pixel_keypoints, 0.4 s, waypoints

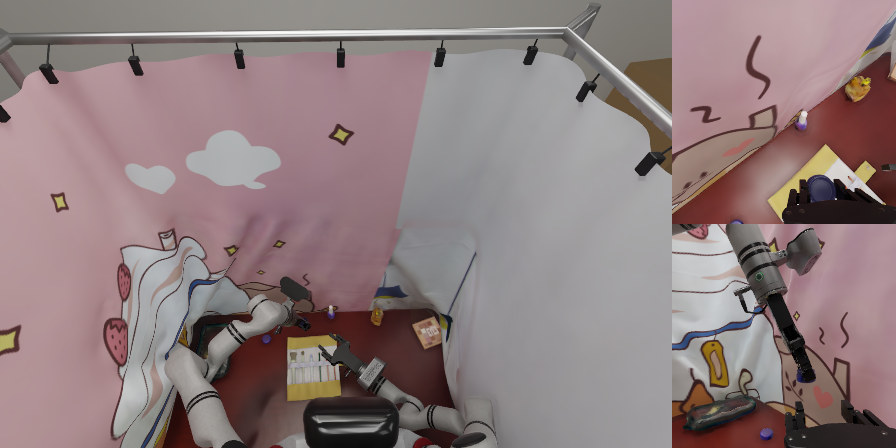R -29 398 1145, -77 -48 42, 64 -59 49, 47. L -113 334 1167, 23 35 91, 81 45 -38, 33. Camera 1316, 0 -64 -77

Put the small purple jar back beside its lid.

R546721472511694496528672495 L445644574459649577448645565
